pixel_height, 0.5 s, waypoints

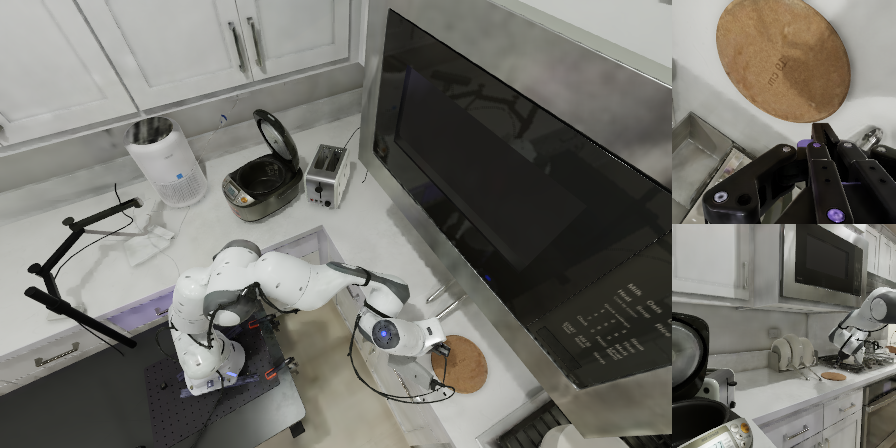R 322 1036 277, 60 79 12, -69 44 57, 0. Camera 1136, 0 81 59, 100 1 0

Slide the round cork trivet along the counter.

R451350095498501498499
